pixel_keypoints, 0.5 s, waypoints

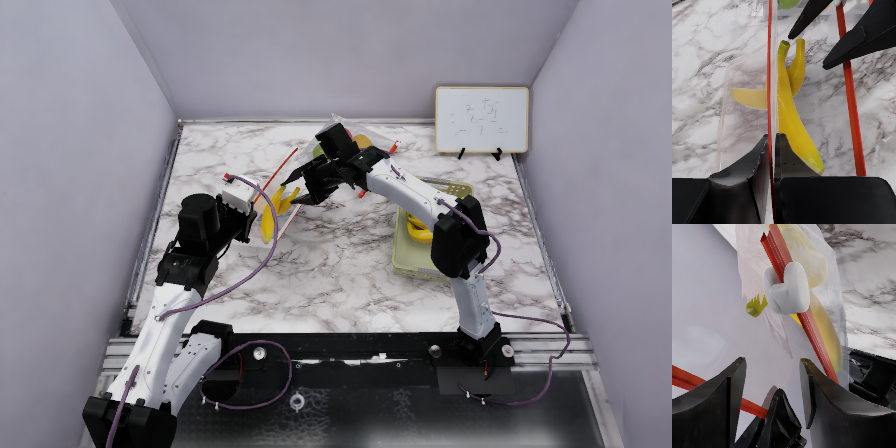R -109 -82 922, -69 16 70, 45 86 24, 45. L -196 -27 852, 38 -54 75, 89 45 -12, 2. Camera 951, 1 -49 -87

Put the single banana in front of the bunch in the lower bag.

R511404391467406400481449404 L376517492416479491411475492
